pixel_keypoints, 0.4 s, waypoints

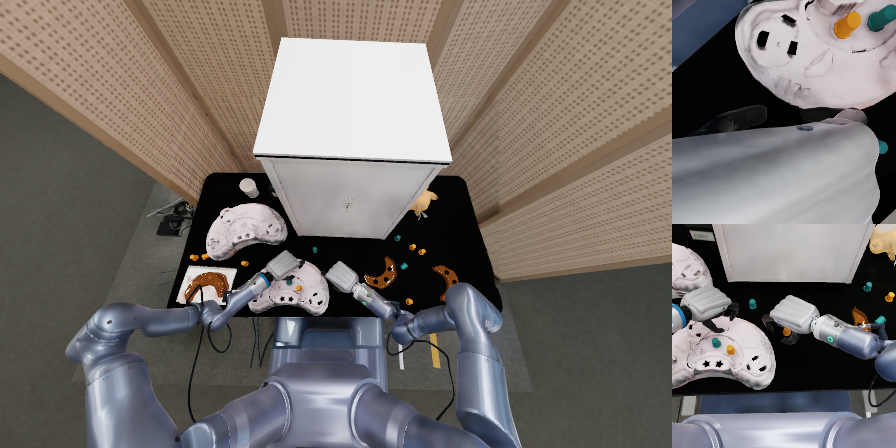R -19 229 785, -34 49 80, -73 -68 10, 33, tips 5 100 112, -7 129 139, -14 88 86, -30 82 72, -47 87 67. L -160 195 805, 25 52 82, 55 -77 32, 33, tips -14 105 115, -4 132 140, 8 84 88, 24 83 75, 41 91 65. Camera 901, 2 -37 -93

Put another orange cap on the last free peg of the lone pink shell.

R545580508539596520530574533t500500499i500500500 L488551542501561535491578533t500500500i500500500
